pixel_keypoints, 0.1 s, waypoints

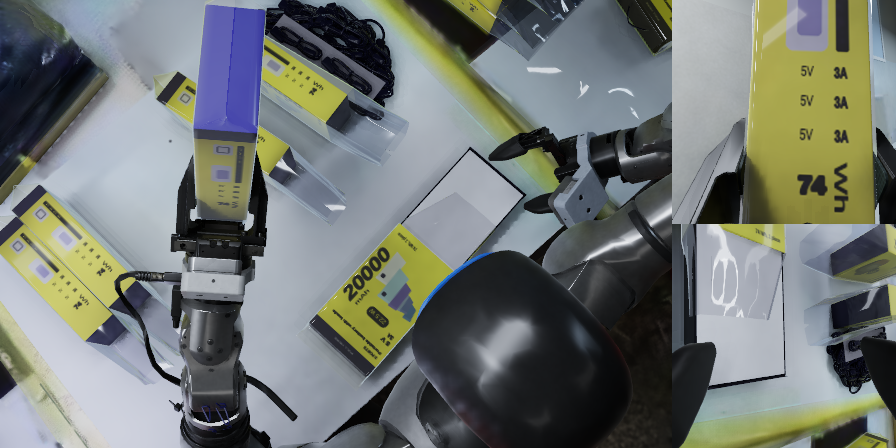R 212 -51 922, -77 21 60, -56 -66 -50, 82. L -92 -54 647, 11 -95 -31, 99 8 13, 41. Camera 1017, 0 -21 -98

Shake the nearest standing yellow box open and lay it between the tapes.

R775397500694477499658394500 L394615588413437594391435604
